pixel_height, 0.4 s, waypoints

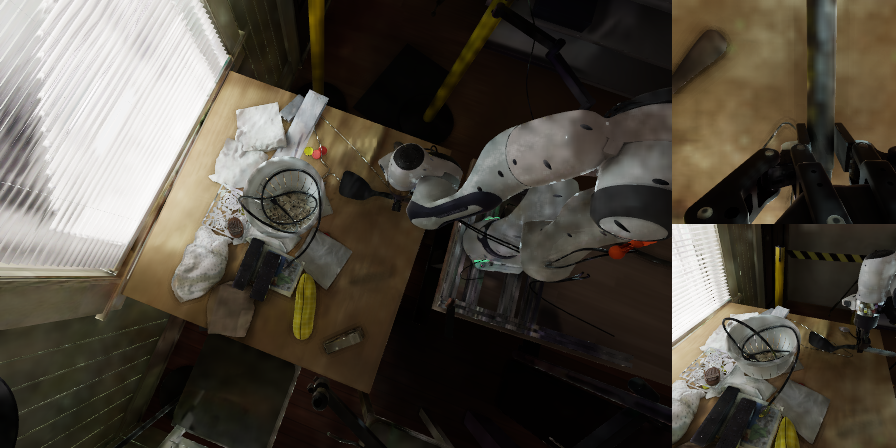R 226 1029 261, 14 99 -4, -25 0 -97, 21. Camera 1101, 1 99 16, 100 -1 0

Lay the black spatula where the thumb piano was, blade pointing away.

R385207034501503500479
